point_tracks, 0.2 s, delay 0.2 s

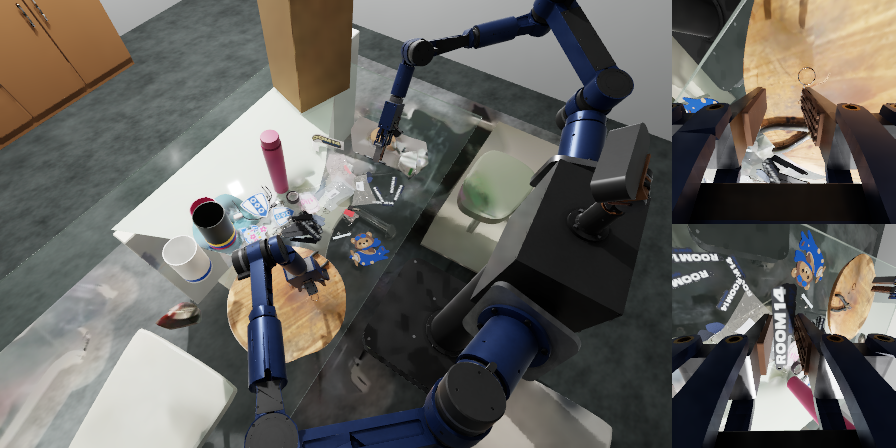R 142 -226 1128, -24 85 47, -45 33 -83, 19. L -57 182 1006, 20 39 90, -92 38 4, 32. Camera 1066, 0 -50 -86
0: (389.5, 121.5, 1.071)
1: (380.1, 155.8, 1.144)
2: (376.1, 157.8, 1.112)
10: (305.8, 274.2, 0.898)
11: (309.0, 287.7, 1.007)
12: (325.0, 281.2, 1.005)

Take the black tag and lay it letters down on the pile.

0: (389.5, 120.3, 1.048)
1: (378.4, 156.5, 1.109)
2: (374.7, 157.1, 1.080)
10: (298.4, 261.7, 0.877)
11: (314.4, 267.9, 0.991)
12: (328.0, 258.2, 0.974)
